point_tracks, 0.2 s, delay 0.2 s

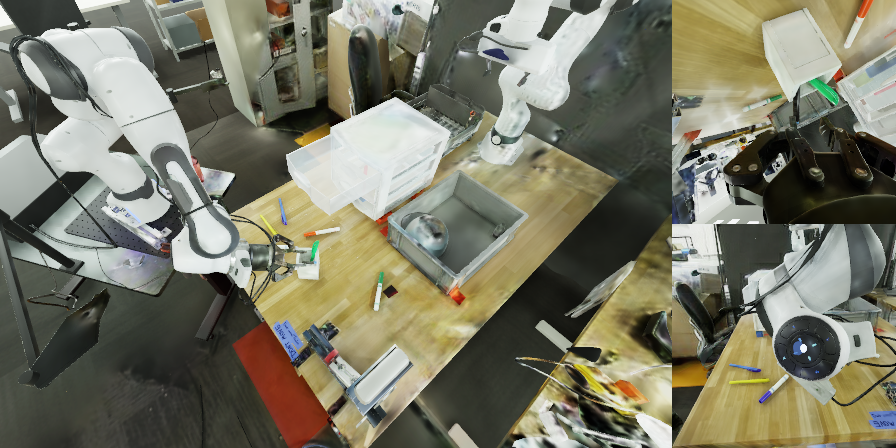R -105 106 888, 84 9 54, 0 -99 16, 32. Camera 924, 0 -59 -81
0: (263.1, 257.7, 0.823)
1: (301.4, 267.4, 0.884)
2: (301.7, 250.2, 0.892)

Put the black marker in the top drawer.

0: (273.8, 261.9, 0.840)
1: (310.3, 271.6, 0.901)
2: (310.9, 254.7, 0.909)
